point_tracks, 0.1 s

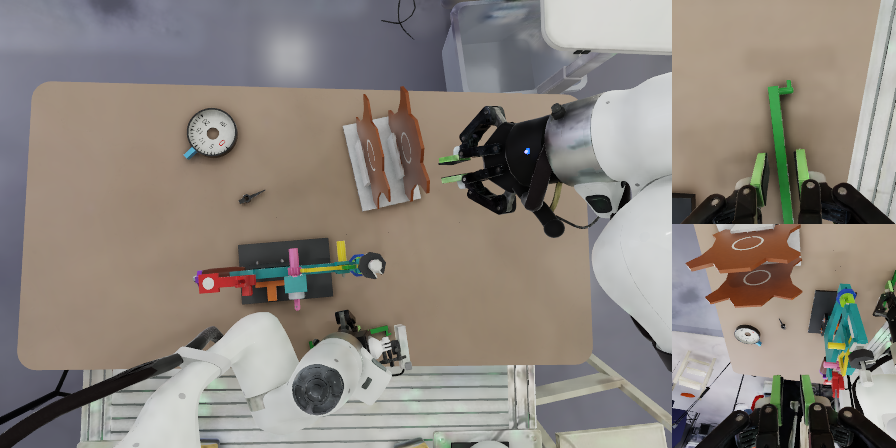R 158 -74 651, -53 5 85, 13 99 2, 14. L 42 233 988, 20 2 98, 23 97 -7, 22. Camera 1020, 6 -8 -99
0: (529.2, 154.4, 0.549)
1: (450.8, 157.1, 0.651)
2: (454.0, 182.3, 0.651)
10: (346.0, 350.8, 0.871)
11: (358.7, 347.1, 0.987)
12: (354.0, 326.8, 0.990)

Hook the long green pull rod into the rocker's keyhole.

0: (529.3, 154.4, 0.549)
1: (451.0, 156.8, 0.651)
2: (454.1, 182.4, 0.652)
10: (346.9, 349.9, 0.874)
11: (359.5, 346.4, 0.990)
12: (354.8, 326.1, 0.993)
